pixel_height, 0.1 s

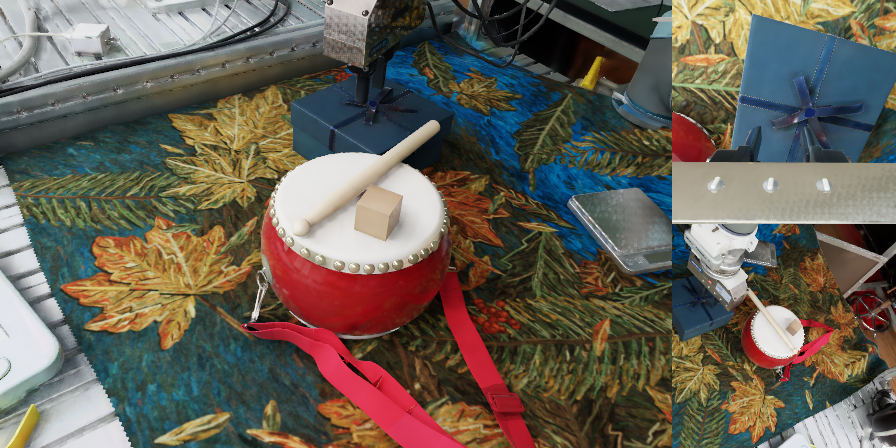R 64 327 605, 0 100 0, 53 0 85, 34. Camera 445, 4 67 74, 100 -6 0

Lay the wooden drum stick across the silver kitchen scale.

R368095135500455500501
